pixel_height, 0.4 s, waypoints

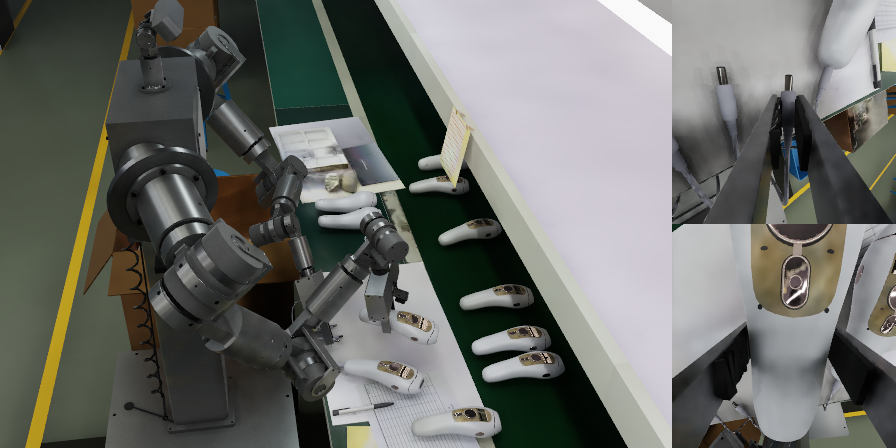R 126 1220 1379, 15 98 9, -22 12 -97, 51. L -18 1301 1400, 31 78 -54, -13 -53 -84, 9. Camera 1337, 0 56 83, 100 0 0

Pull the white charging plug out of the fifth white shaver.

R389298162559494490459 L329339033500500500518
